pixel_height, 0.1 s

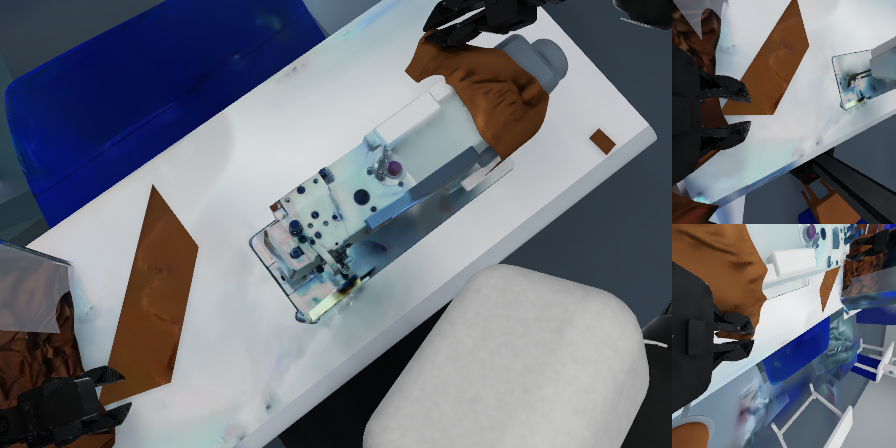R 148 822 479, -67 74 5, -14 -18 97, 9. L -342 960 -73, 38 91 14, 33 0 -94, 35. Camera 1015, 0 98 21, 100 0 0

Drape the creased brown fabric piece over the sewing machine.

R433038185492500493491 L122393055500500500499
